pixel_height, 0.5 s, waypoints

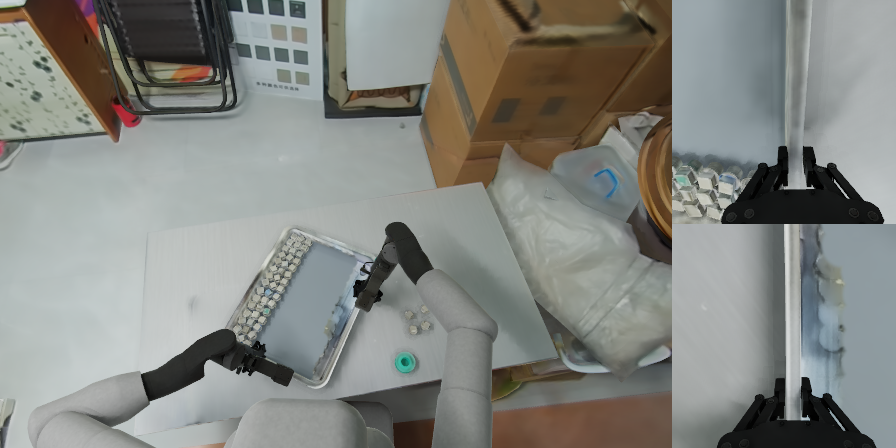R 73 1172 397, -33 90 -29, -89 -20 41, 14. L -217 1180 229, 14 98 12, -42 17 -89, 14. Camera 1221, 0 87 50, 100 0 0

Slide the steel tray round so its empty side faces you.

R350344051500558500486 L235345043499558500486
